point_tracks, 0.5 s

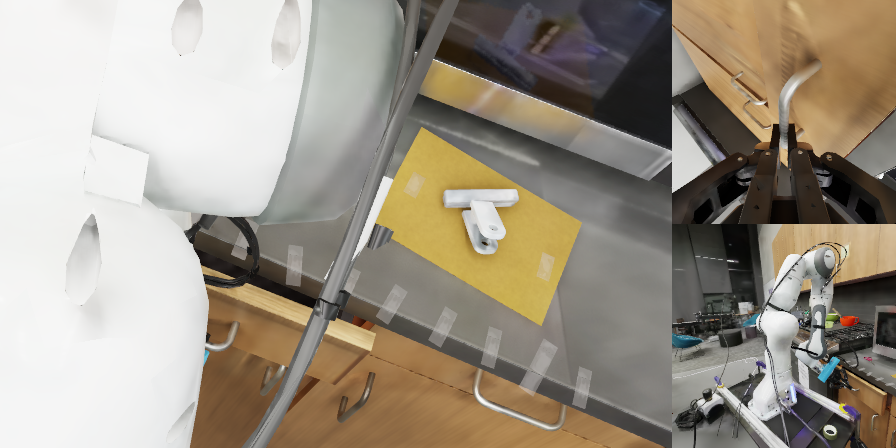R -135 108 1000, 46 -7 89, 40 -87 -27, 9. Camera 1008, 30 -41 -86
0: (106.3, 363.6, 0.894)
1: (184.5, 353.0, 1.004)
2: (195.7, 327.0, 0.996)

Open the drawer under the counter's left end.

0: (59.9, 442.7, 0.850)
1: (150.9, 449.1, 0.954)
2: (159.8, 428.9, 0.953)
